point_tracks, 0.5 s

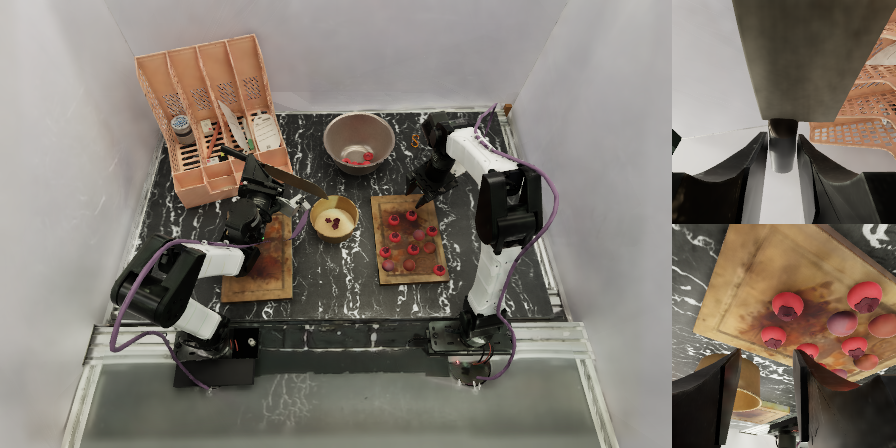R 217 -71 1041, -4 44 90, 54 76 -35, 41. L -201 -145 932, 12 -89 44, -30 39 87, 22. Camera 971, -1 -48 -88
0: (428.0, 172.5, 0.933)
1: (409.8, 189.1, 1.051)
2: (423.8, 206.0, 1.030)
10: (241.2, 207.1, 0.879)
11: (251.6, 168.2, 0.950)
12: (253.6, 159.1, 0.914)

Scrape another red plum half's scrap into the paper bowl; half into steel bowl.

0: (427.5, 178.2, 0.950)
1: (411.7, 196.5, 1.067)
2: (426.0, 212.7, 1.041)
10: (241.2, 207.1, 0.879)
11: (252.1, 165.9, 0.941)
12: (253.1, 161.6, 0.923)
